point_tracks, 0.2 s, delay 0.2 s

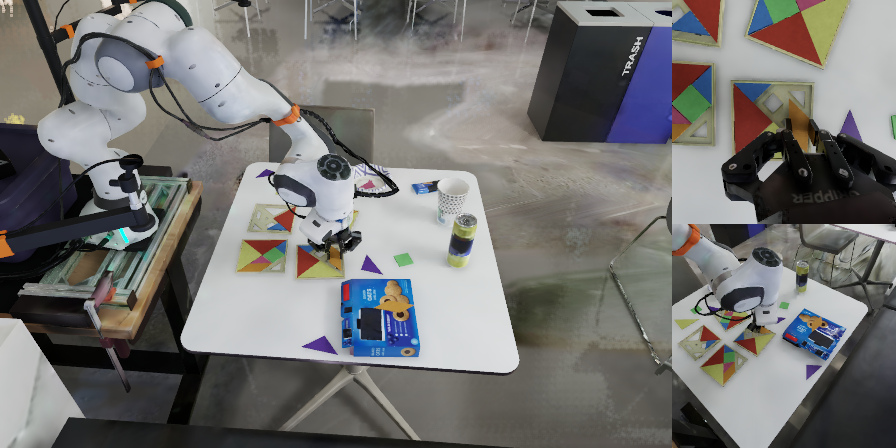R -4 80 1273, 0 57 82, 100 -2 2, 29. Camera 920, 0 -76 -65
0: (334.7, 228.5, 1.175)
1: (325.3, 254.6, 1.273)
2: (344.0, 254.1, 1.274)

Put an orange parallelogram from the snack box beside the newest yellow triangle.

0: (334.6, 229.4, 1.176)
1: (325.5, 255.1, 1.274)
2: (343.0, 254.8, 1.275)
